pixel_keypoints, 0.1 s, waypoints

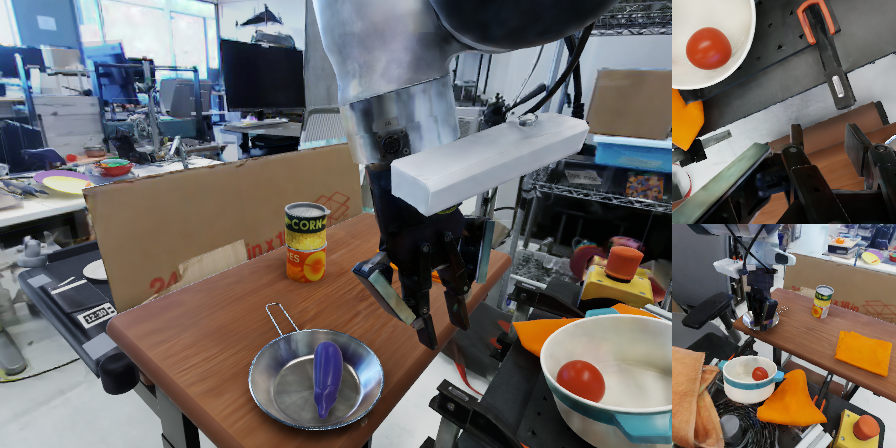R 101 96 351, 26 93 28, -87 35 -35, 36. Camera 303, 5 -93 -36

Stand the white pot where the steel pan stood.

R636469407691643395648686397
